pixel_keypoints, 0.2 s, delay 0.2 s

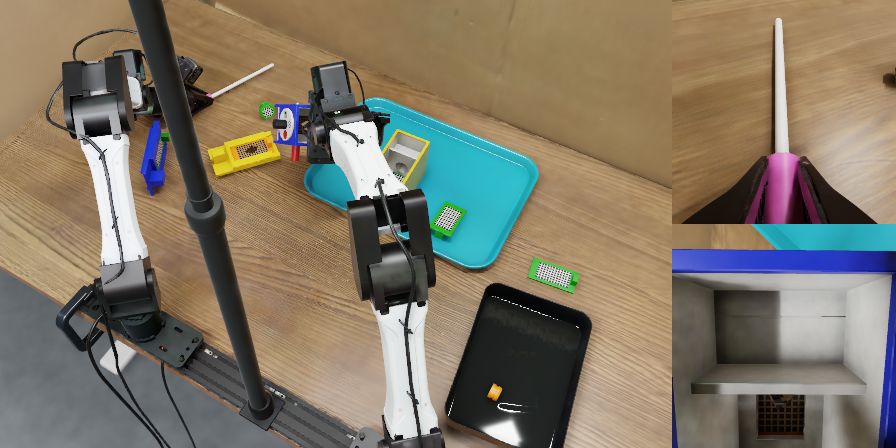R -27 -175 1202, -19 -15 97, -5 99 15, 70. L -286 -274 1463, 70 -16 69, 62 62 -48, 18. Camera 1067, -1 -56 -83

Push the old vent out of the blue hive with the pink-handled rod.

R516351456507339467504380458 L317294473370296477366288471
